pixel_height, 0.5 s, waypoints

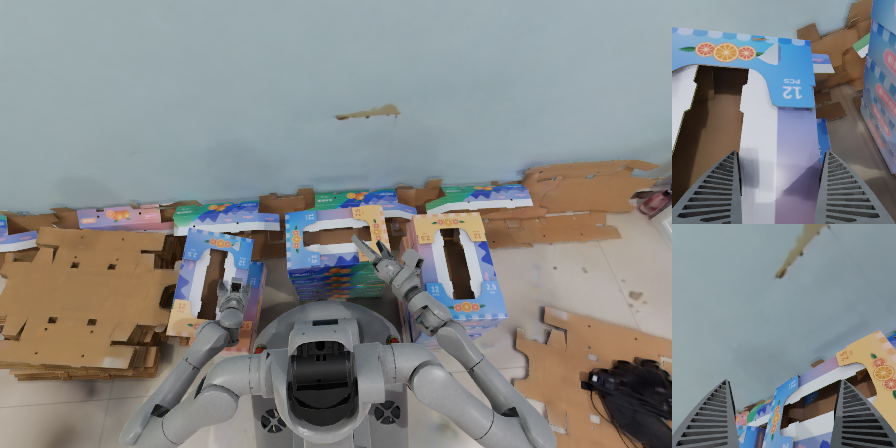R 89 1100 576, -50 23 83, 67 71 21, 119. L -412 1362 526, -22 69 69, 95 32 -2, 95. Camera 1746, -1 86 50, 100 1 0

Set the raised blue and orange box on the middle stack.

R348239657494492513501 L234283390506498508494
